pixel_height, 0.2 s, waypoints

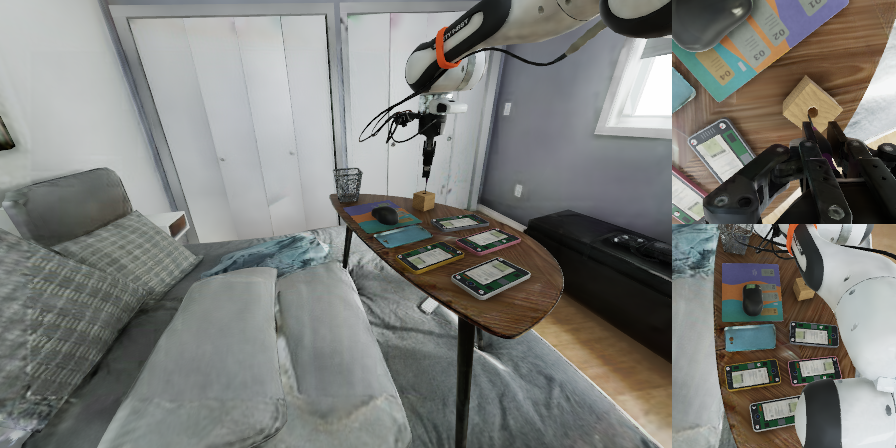R 272 208 791, -3 100 -1, 32 2 95, 18. Camera 327, -2 42 91, 100 5 0

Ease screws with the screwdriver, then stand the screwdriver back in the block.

R425176106499500499482
